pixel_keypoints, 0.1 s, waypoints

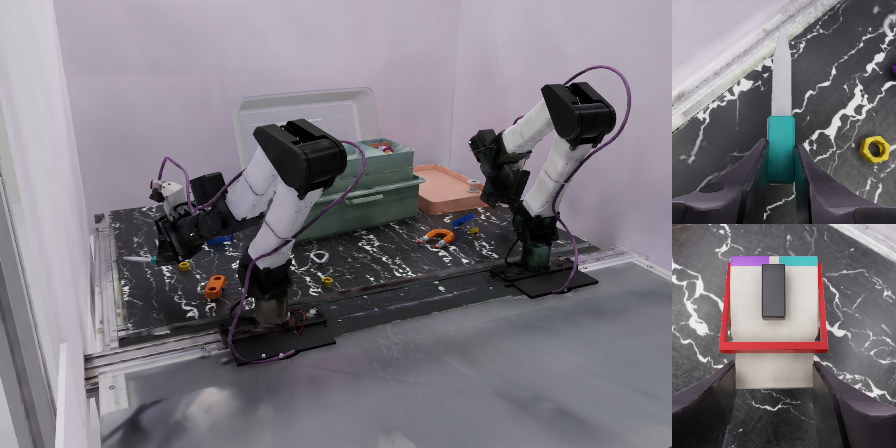R 450 -47 1535, 47 32 82, 80 24 -55, 49. L -365 71 1219, -86 24 45, 35 -37 86, 18. Camera 583, 0 -93 -37

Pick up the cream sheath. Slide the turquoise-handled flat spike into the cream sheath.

R660425494655447493665450512 L380508489350537498345544512
